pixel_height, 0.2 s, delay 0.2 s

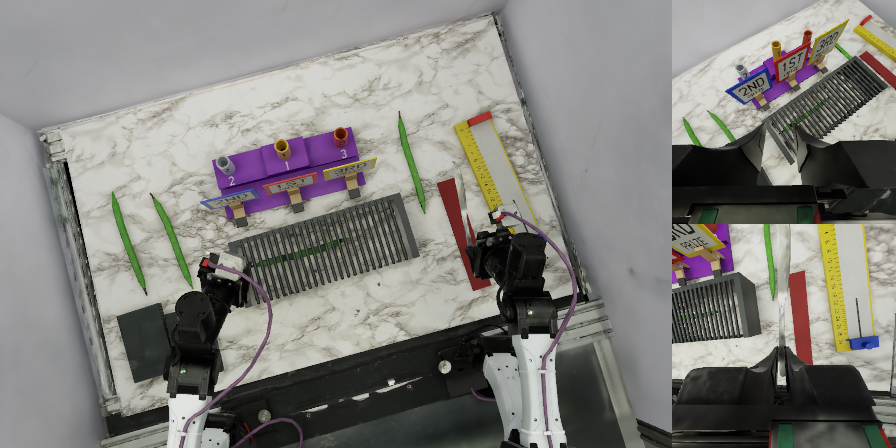R 288 1188 84, -26 74 62, 96 19 18, 11. L -194 1116 51, 28 47 84, 95 0 -31, 40. Camera 1342, 0 99 11, 100 0 0

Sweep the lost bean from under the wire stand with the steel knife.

R443246250471523555489 L238262226500500500501
